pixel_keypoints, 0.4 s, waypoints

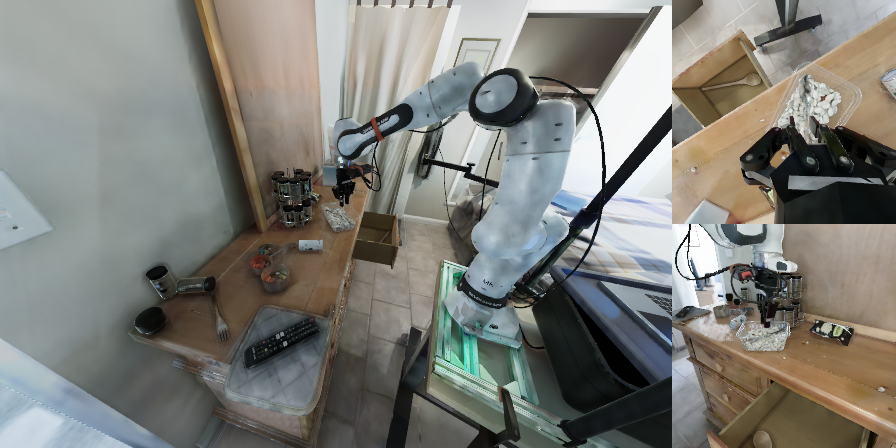R 39 -100 919, 3 88 48, -68 37 -63, 31. Camera 801, 4 -84 -54

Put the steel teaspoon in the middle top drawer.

R503432506507467507500472506
